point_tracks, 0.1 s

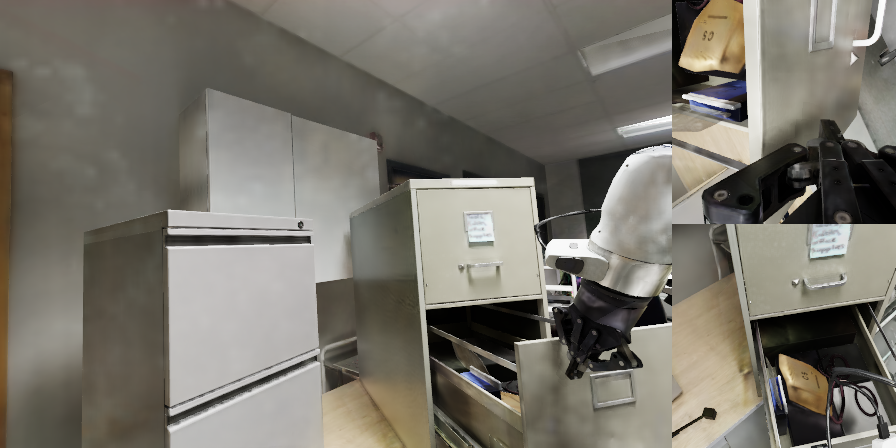R 374 230 511, -5 92 40, 19 40 -90, 0. Camera 591, -5 -100 8
0: (604.4, 308.5, 0.463)
1: (570.0, 365.9, 0.520)
2: (580.8, 376.2, 0.502)

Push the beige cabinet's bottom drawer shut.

0: (598.2, 303.1, 0.475)
1: (564.4, 358.6, 0.534)
2: (574.9, 368.7, 0.516)
